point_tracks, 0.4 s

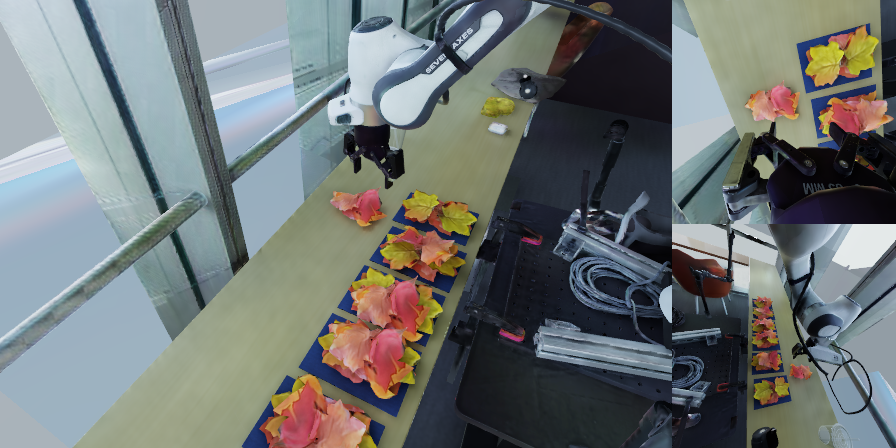R 85 -102 914, 8 69 72, 72 46 -51, 90. Camera 682, 0 -73 -68
0: (372.3, 135.9, 0.827)
1: (355.0, 170.6, 0.942)
2: (391.7, 189.8, 0.886)

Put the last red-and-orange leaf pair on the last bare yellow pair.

0: (359.7, 126.2, 0.843)
1: (341.8, 164.6, 0.951)
2: (378.0, 181.8, 0.894)
